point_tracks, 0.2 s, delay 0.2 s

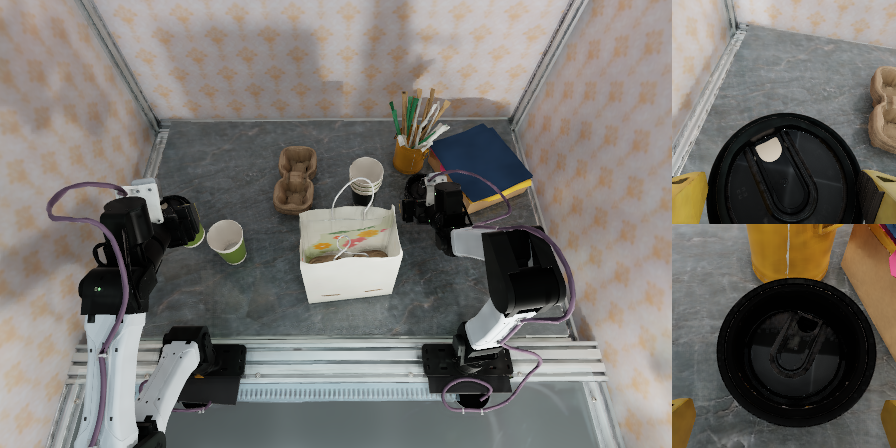R 240 -63 1076, -10 -40 91, 99 -13 5, 92. L -332 -21 786, -13 -45 88, 98 -19 5, 72. Camera 970, -1 -49 -87
0: (439.8, 217.8, 0.966)
1: (404.6, 203.5, 1.073)
2: (445.2, 198.1, 1.078)
10: (150.3, 243.5, 0.680)
11: (190.9, 208.9, 0.788)
12: (144.0, 217.6, 0.784)

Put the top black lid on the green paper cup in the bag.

0: (439.1, 212.4, 0.970)
1: (404.2, 197.3, 1.076)
2: (445.2, 191.6, 1.079)
10: (155.9, 240.7, 0.644)
11: (200.4, 209.3, 0.754)
12: (154.1, 215.1, 0.752)
